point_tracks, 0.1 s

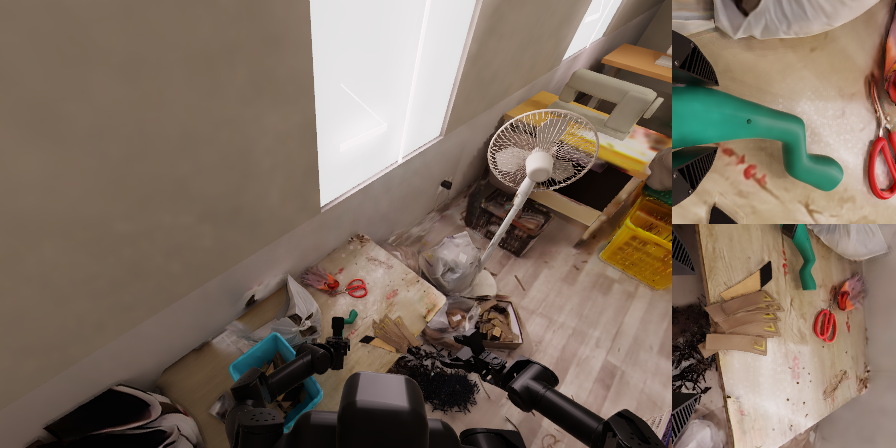R 397 446 1176, -43 0 90, 81 -44 39, 88. L 9 504 1389, 4 14 99, 100 6 -5, 51. Camera 1410, 0 -66 -75
0: (470.7, 357.9, 1.068)
1: (433.9, 354.5, 1.155)
2: (453.9, 337.1, 1.197)
10: (337.1, 347.0, 1.270)
11: (346.3, 341.1, 1.387)
12: (329.9, 339.9, 1.390)

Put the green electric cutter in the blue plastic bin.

0: (470.7, 357.8, 1.068)
1: (434.0, 354.4, 1.155)
2: (453.9, 337.1, 1.197)
10: (337.0, 343.5, 1.251)
11: (341.6, 337.1, 1.369)
12: (334.7, 336.6, 1.371)
